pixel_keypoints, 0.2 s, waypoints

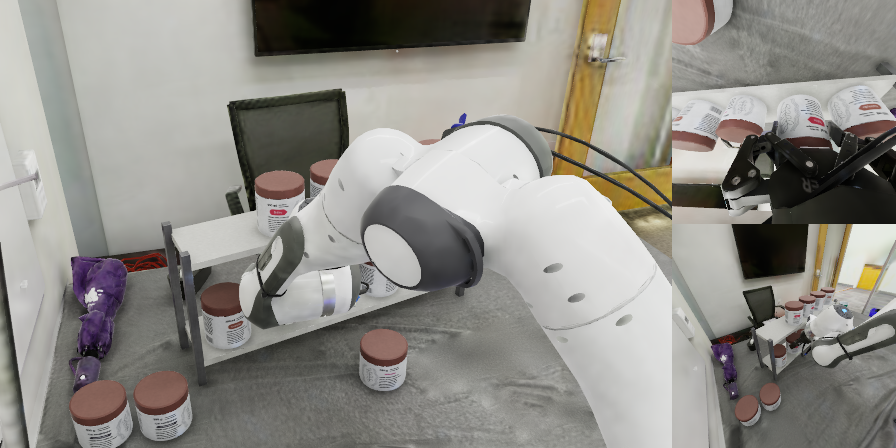R -99 144 1201, -21 47 86, -93 17 -32, 86. Camera 843, 0 -88 -48

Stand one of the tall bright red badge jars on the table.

R459570501466601496435610507
